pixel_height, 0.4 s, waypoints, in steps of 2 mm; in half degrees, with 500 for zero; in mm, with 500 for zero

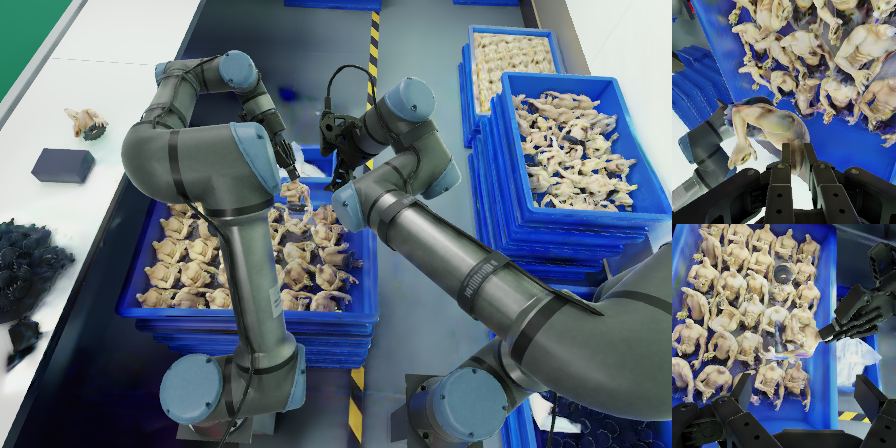R -18 731 555, -48 86 18, -4 -22 97, 87. L -109 871 647, 44 58 -68, 17 69 70, 14. Camera 1600, 0 87 50, 100 0 0

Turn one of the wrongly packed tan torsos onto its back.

R327171435500500500501 L288178349505463525486
